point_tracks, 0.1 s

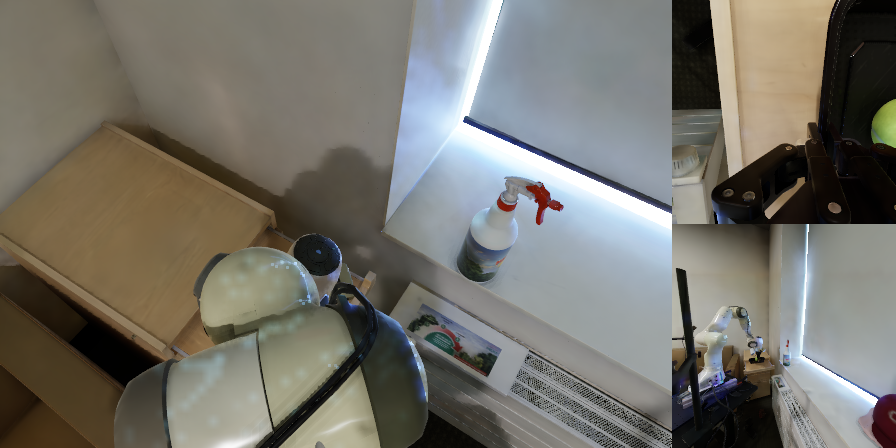R -91 189 1046, -18 43 89, -83 -55 9, 12. Camera 1024, 0 -52 -85
0: (298.0, 300.6, 0.940)
1: (297.4, 322.7, 1.044)
2: (284.4, 313.8, 1.047)

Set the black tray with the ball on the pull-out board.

0: (302.1, 312.8, 0.959)
1: (299.1, 331.0, 1.065)
2: (291.1, 325.5, 1.067)
